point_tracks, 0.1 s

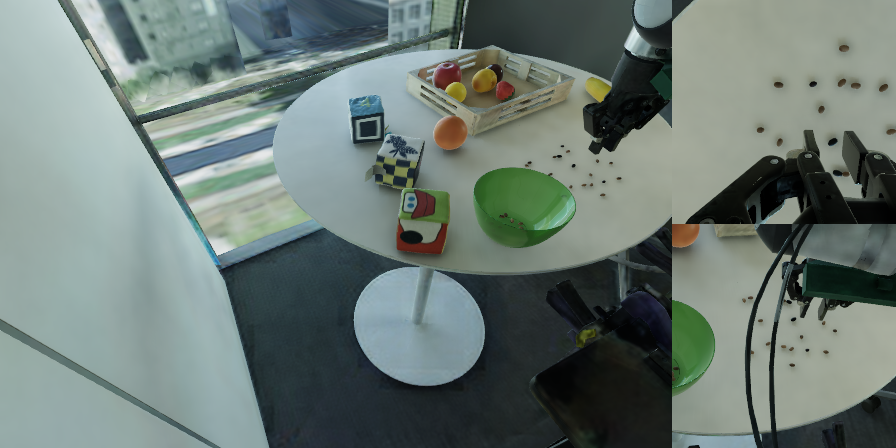R 498 -147 629, 10 68 73, -98 19 -3, 26. Camera 471, -10 -68 -73
0: (639.0, 81.6, 0.542)
1: (615.5, 143.0, 0.630)
2: (591.8, 147.4, 0.629)

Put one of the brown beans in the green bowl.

0: (638.3, 89.7, 0.545)
1: (615.0, 149.7, 0.633)
2: (591.3, 154.1, 0.631)
